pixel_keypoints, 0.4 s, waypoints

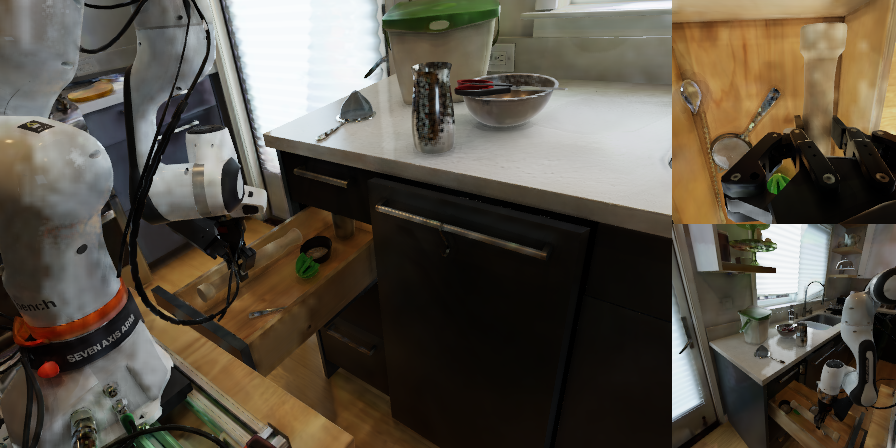R -220 108 1005, 4 81 58, -74 -37 57, 35. Camera 360, -13 -85 -51

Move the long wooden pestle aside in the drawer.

R392532524402595536397589515
